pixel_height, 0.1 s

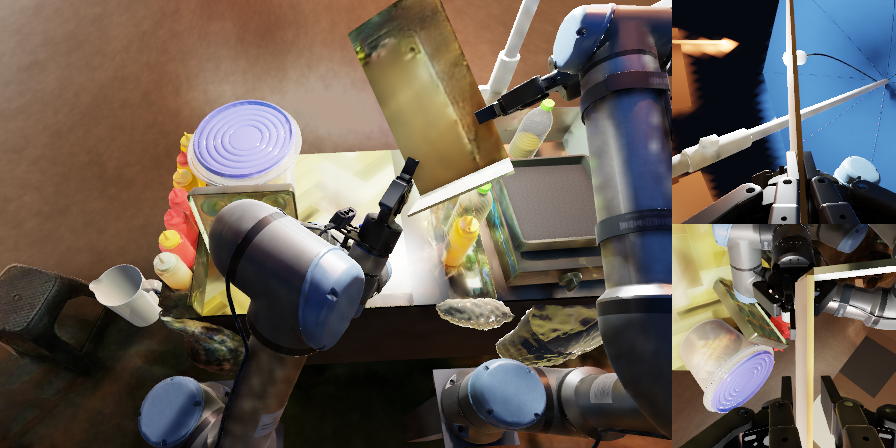R 234 475 484, -85 51 -12, -35 -71 -61, 22. L 123 556 450, 39 -70 60, -35 -71 -60, 5. Camera 984, -2 86 51, 100 2 0

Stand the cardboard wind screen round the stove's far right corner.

R484116509500500500478 L412165427500500500495
